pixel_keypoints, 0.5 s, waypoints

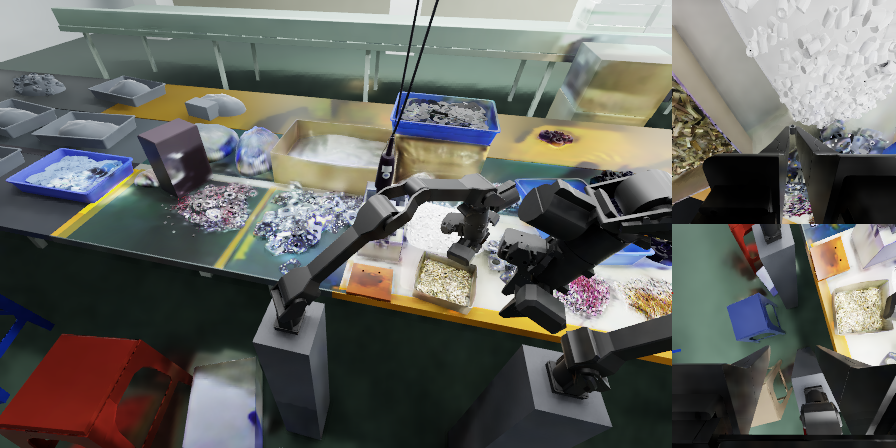R 292 131 540, -37 67 65, 47 -47 75, 53. L 390 78 908, 24 64 72, 64 -67 38, 5. Camera 715, 0 -73 -68

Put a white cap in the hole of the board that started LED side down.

R729553500669635504671596497 L601480373604525382600530389
